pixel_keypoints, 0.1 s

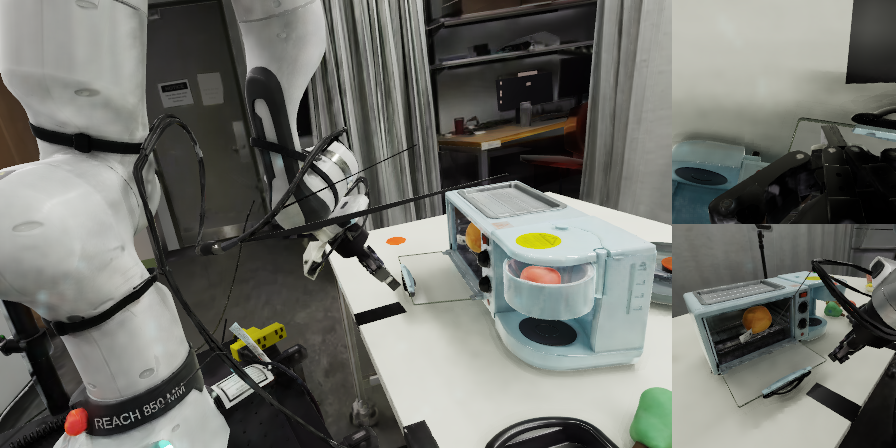R 120 125 765, 69 69 22, -10 -20 97, 0. Camera 465, -16 -94 -31

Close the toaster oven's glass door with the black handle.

R527564525565621526564617518
